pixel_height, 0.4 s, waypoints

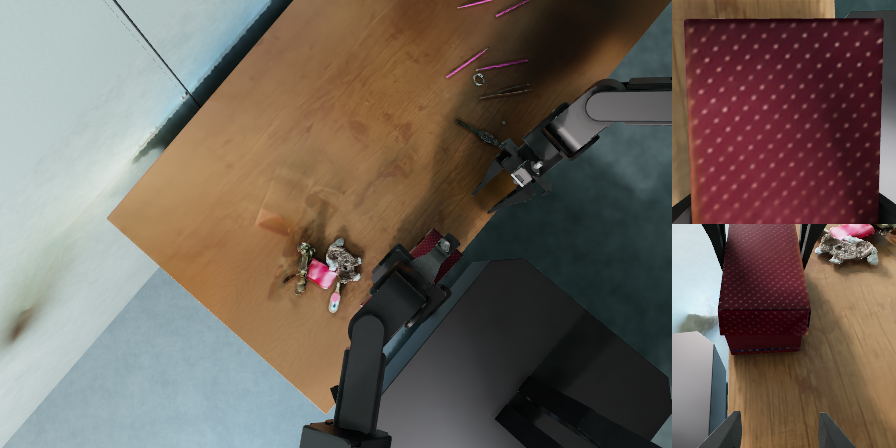R 248 900 124, -65 50 -58, -66 0 75, 36. L 139 931 0, 31 93 21, 72 -8 -69, 69. Camera 981, 0 100 9, 100 0 0

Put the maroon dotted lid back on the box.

R485199080500500500499 L423277039503501505495
